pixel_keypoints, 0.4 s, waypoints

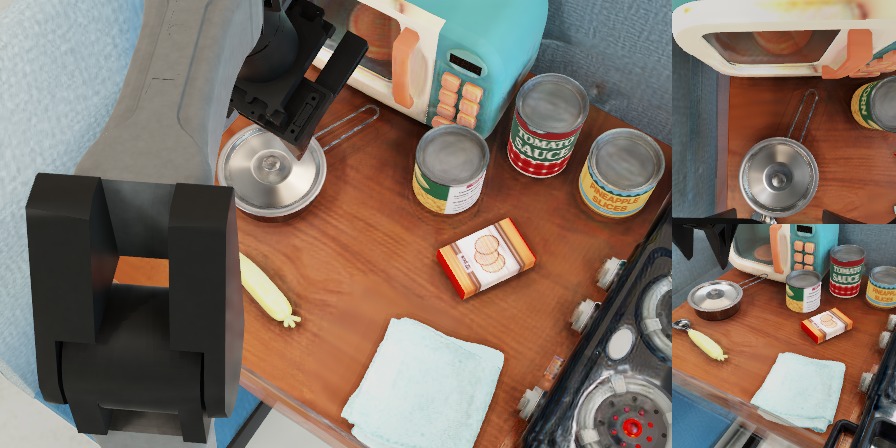R -62 -80 843, 19 19 96, 82 50 -27, 73. Camera 828, 0 -45 -89

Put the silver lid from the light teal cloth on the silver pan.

R383286495382314497473395495
